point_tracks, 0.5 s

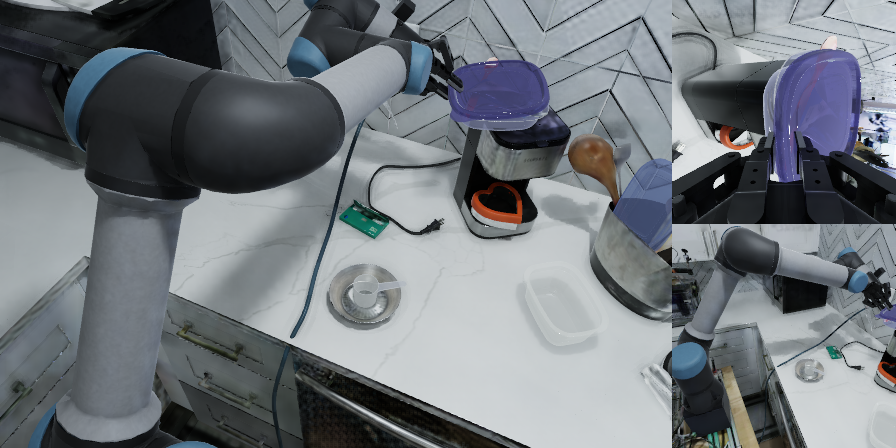R 209 -251 969, 81 49 33, 56 -46 -69, 16. Camera 838, 0 -68 -74
0: (399.6, 48.4, 0.929)
1: (443.0, 93.6, 0.981)
2: (456.9, 81.1, 0.956)

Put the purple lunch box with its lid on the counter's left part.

0: (377.8, 26.1, 0.892)
1: (427.1, 71.0, 0.939)
2: (434.9, 63.5, 0.925)
